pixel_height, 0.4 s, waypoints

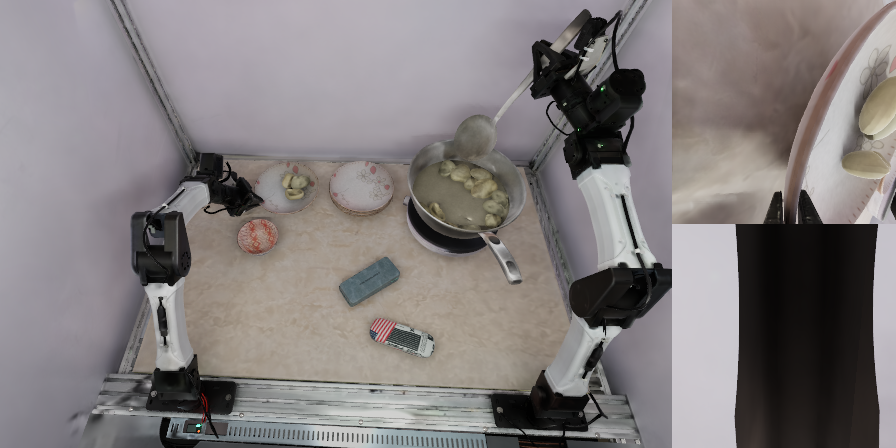R 395 434 689, -37 -26 89, 92 6 39, 9. L -246 914 679, 57 73 37, 62 -68 38, 6. Camera 965, -1 84 54, 100 1 0

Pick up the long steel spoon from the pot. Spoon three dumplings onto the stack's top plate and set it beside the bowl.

R541048531500500500491 L260205033497500500494
